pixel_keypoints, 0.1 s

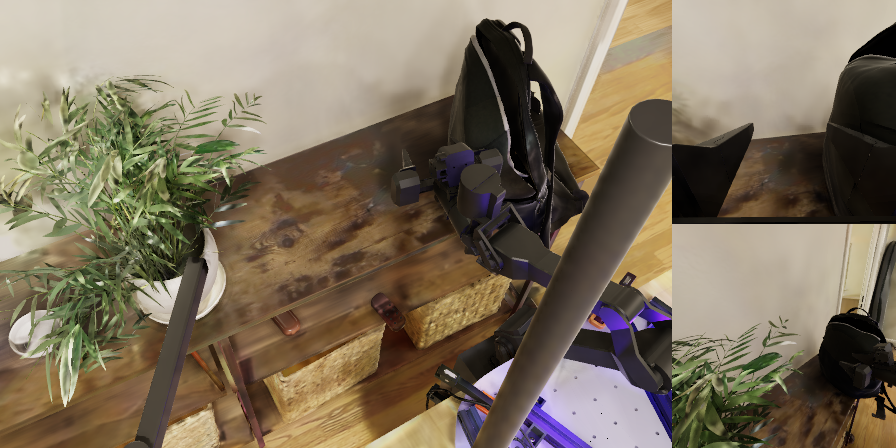R 162 -128 1076, -29 -73 62, 96 -25 16, 85. Camera 1060, -1 -58 -81

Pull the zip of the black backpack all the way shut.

R625463499567400499626378499
